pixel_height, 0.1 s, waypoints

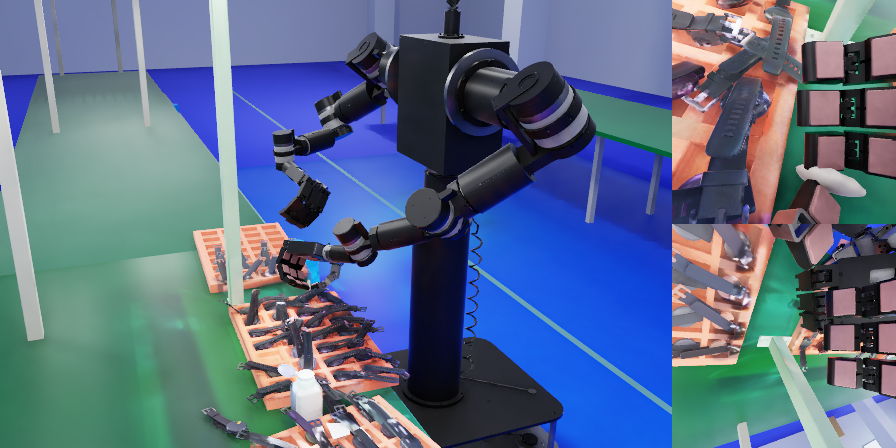R -108 742 2048, 53 75 -39, -41 -17 -89, 45, tips -26 92 160, -31 136 163, -36 158 141, -33 178 115. L -99 916 1921, 13 81 57, 99 -13 -3, 8, tips -18 -100 156, -32 -108 129, -40 -124 104, -38 -142 78. Camera 945, 0 34 94, 100 0 0

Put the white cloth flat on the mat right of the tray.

R302222203499500500501t500500500i500501501m500501501 L304289027500500500509t500500501i499491508m500488509r499488509
